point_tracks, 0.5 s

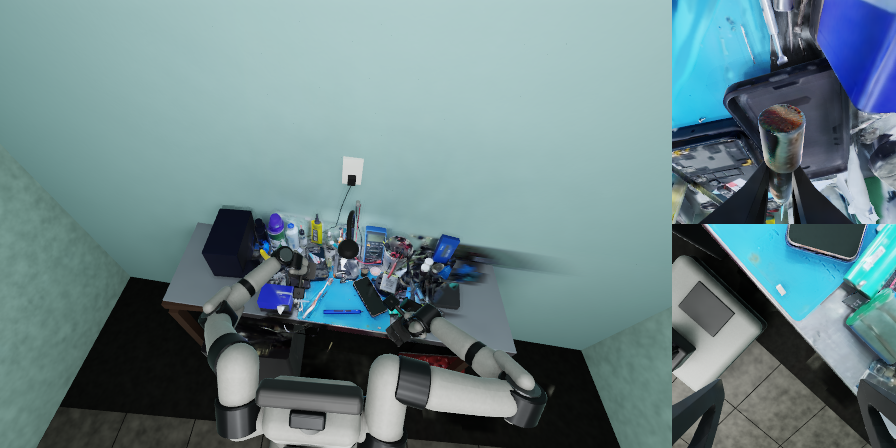R 221 369 1102, -19 45 87, 77 -49 42, 84. L -136 209 1278, -9 38 92, -99 -13 -4, 14. Camera 1203, 3 -63 -78
0: (412.6, 322.8, 0.997)
1: (388.5, 338.1, 1.080)
2: (408.6, 319.6, 1.123)
10: (302.4, 267.6, 1.167)
11: (298.6, 274.5, 1.277)
12: (306.9, 275.5, 1.278)

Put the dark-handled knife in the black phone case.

0: (412.6, 322.8, 0.997)
1: (388.5, 338.1, 1.080)
2: (408.6, 319.5, 1.124)
10: (298.4, 260.8, 1.186)
11: (295.0, 269.8, 1.292)
12: (299.9, 269.3, 1.296)
